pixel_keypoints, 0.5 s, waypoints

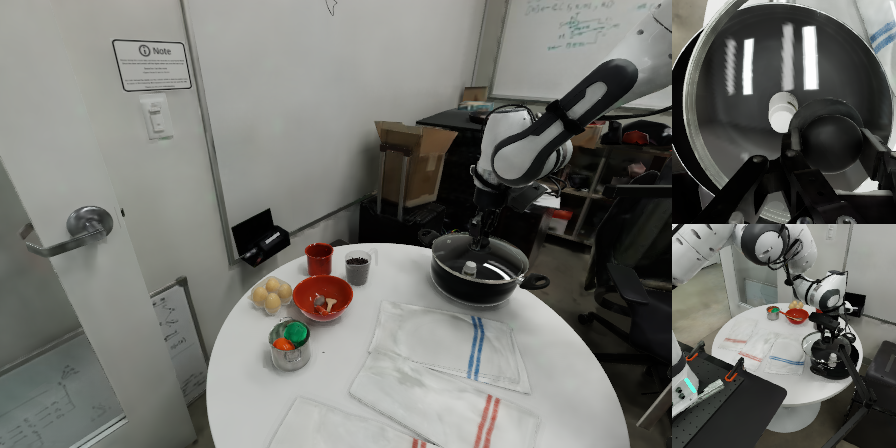R 386 49 878, 2 88 47, -73 33 -60, 46. Camera 624, 0 -89 -46

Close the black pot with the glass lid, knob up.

R650453536643510519638514546
